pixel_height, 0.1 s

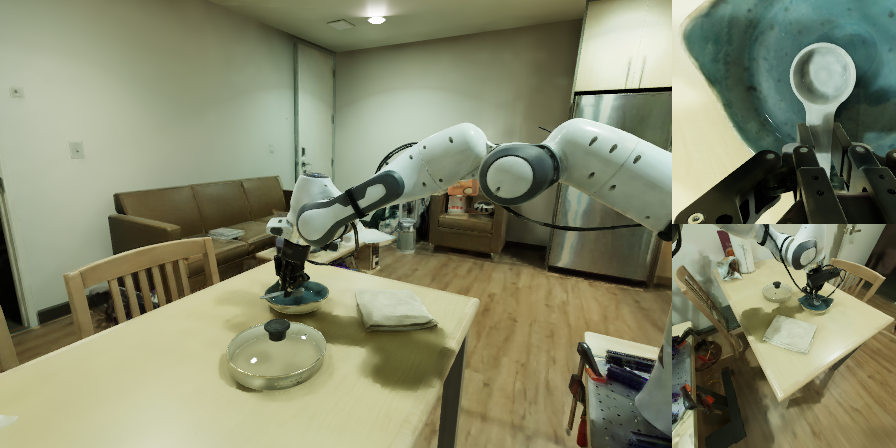R -137 412 921, -25 96 14, 68 28 -68, 19. Camera 461, 0 23 97, 100 -1 0

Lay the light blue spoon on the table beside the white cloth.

R296279095500522496481
